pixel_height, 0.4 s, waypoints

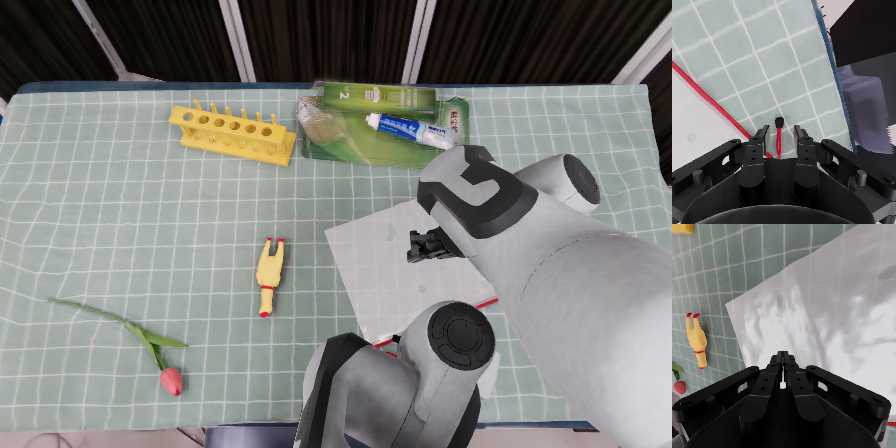R 141 781 247, -45 89 -1, 89 45 2, 1. L 124 802 65, 0 100 0, -36 0 -93, 31. Camera 845, 0 93 36, 100 0 0

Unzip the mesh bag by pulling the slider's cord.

R417255064500500500499 L413363045500500499501
